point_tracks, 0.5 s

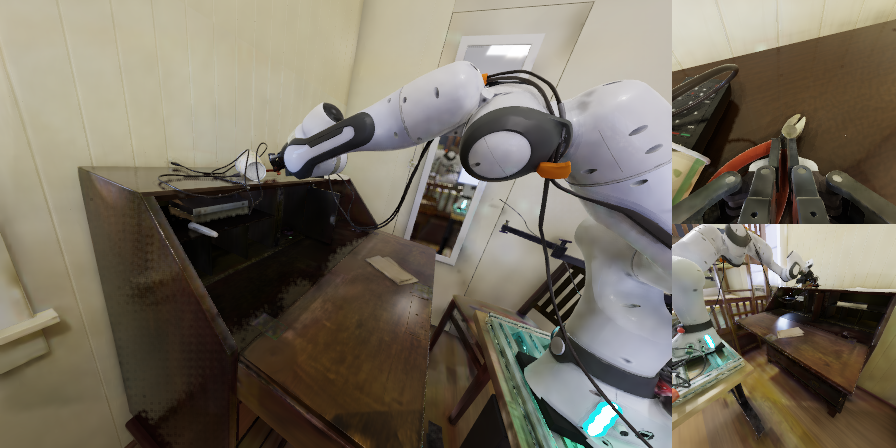R -223 -211 800, -64 22 74, 74 -10 67, 9. Camera 385, 17 -93 -32
0: (292.3, 153.4, 0.712)
1: (273.4, 168.0, 0.791)
2: (280.4, 168.6, 0.810)

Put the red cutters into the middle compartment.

0: (295.1, 148.3, 0.703)
1: (276.6, 163.8, 0.784)
2: (281.6, 164.3, 0.798)
